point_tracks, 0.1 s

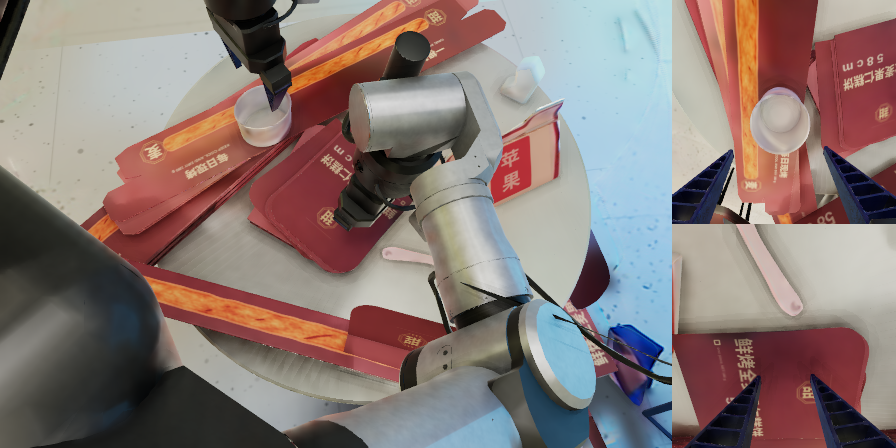R 36 -16 805, -10 37 92, -65 68 -34, 52. L -112 -199 783, 3 40 91, 59 73 -34, 92. Camera 765, 0 -43 -90
0: (373.9, 175.8, 0.695)
1: (375.9, 196.9, 0.818)
2: (344.7, 230.2, 0.793)
10: (240.8, 19.9, 0.673)
11: (278.7, 109.3, 0.764)
12: (235.3, 57.9, 0.802)

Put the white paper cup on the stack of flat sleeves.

0: (373.2, 176.9, 0.700)
1: (375.3, 197.5, 0.823)
2: (344.2, 231.0, 0.798)
10: (240.7, 19.9, 0.673)
11: (278.7, 109.3, 0.764)
12: (235.2, 57.8, 0.802)
